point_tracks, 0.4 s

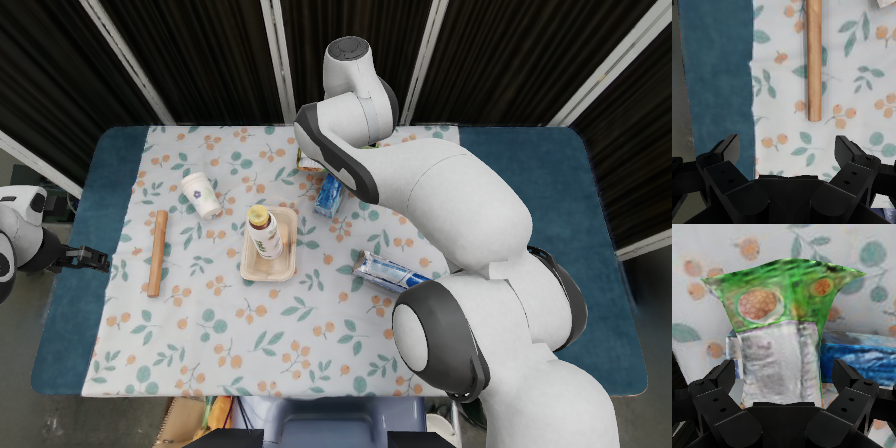R 22 -174 900, 1 36 93, -28 90 -34, 84. L -488 83 691, 1 36 93, 100 -1 0, 85. Camera 864, -1 -36 -93
0: (345.6, 125.0, 0.788)
1: (350.2, 137.5, 0.918)
2: (338.8, 172.1, 0.883)
10: (32.4, 249.2, 0.579)
11: (109.2, 267.0, 0.691)
12: (55.0, 267.7, 0.691)

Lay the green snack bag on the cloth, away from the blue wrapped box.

0: (345.9, 132.2, 0.814)
1: (349.7, 144.7, 0.943)
2: (340.0, 175.8, 0.910)
10: (32.4, 249.2, 0.579)
11: (109.3, 267.0, 0.691)
12: (54.8, 267.7, 0.691)
